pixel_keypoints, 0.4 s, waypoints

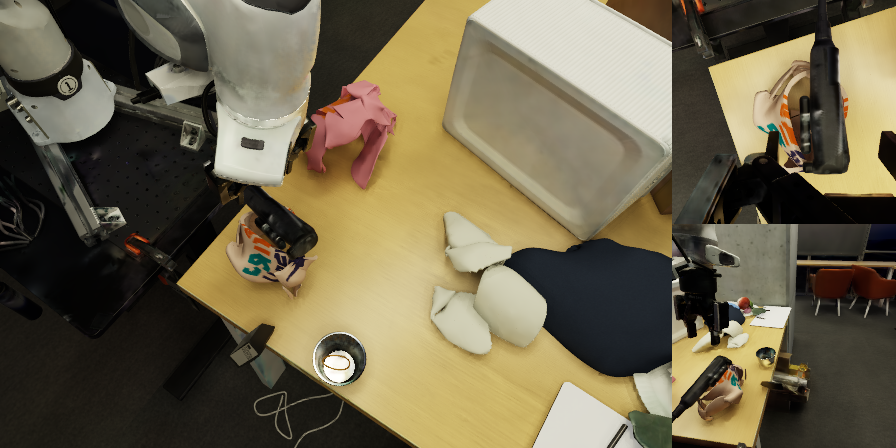R -100 -57 636, -16 34 93, 77 -55 33, 75. Camera 751, 0 -50 -86

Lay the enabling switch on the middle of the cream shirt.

R430368497397465497456406499
